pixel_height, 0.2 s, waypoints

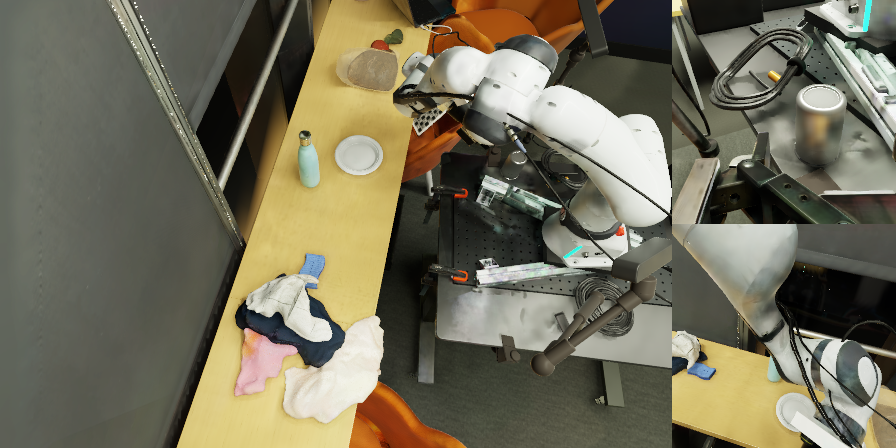R 463 1123 845, 76 36 -54, -58 1 -82, 88. Camera 1394, -1 89 45, 100 1 0

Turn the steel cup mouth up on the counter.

R516163221500507501501
